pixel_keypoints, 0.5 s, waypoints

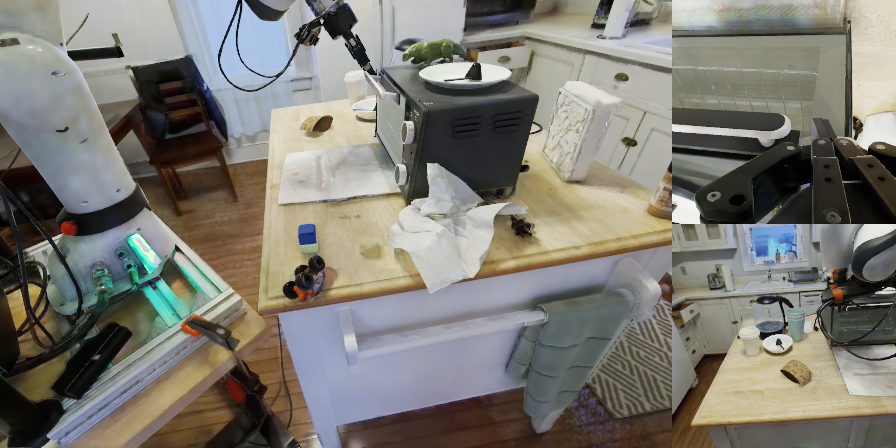R 90 -382 832, 58 74 34, 3 -44 90, 0. Camera 404, -9 -79 -60

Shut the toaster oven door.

R515214511539281505539280513
